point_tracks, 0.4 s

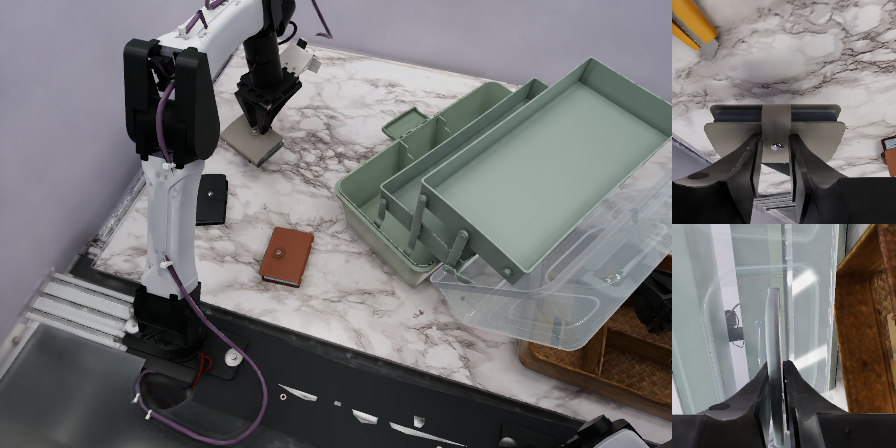R 421 60 616, -18 -74 65, 11 64 76, 7. L -145 -200 845, 2 47 88, 75 57 -33, 19. Camera 714, -1 -52 -85
0: (693.1, 344.1, 0.537)
1: (636.5, 261.0, 0.605)
2: (628.6, 272.0, 0.626)
10: (249.3, 73.6, 0.739)
11: (268.8, 126.3, 0.839)
12: (254.7, 116.3, 0.852)

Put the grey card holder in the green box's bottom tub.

0: (693.4, 343.9, 0.537)
1: (635.8, 262.3, 0.608)
2: (630.1, 270.4, 0.623)
10: (255.8, 54.3, 0.656)
11: (278.5, 107.3, 0.763)
12: (264.1, 103.0, 0.769)
